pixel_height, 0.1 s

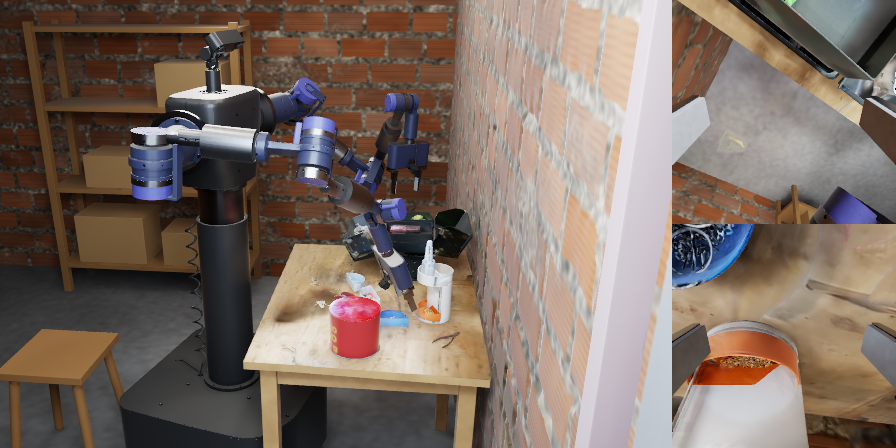R 206 860 1709, 36 92 14, -31 -2 95, 89. L 247 673 2210, -5 100 2, -88 -3 -48, 90. Camera 909, 0 34 94, 100 0 0

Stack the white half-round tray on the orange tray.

R396291060500503501501 L405189236500500500500
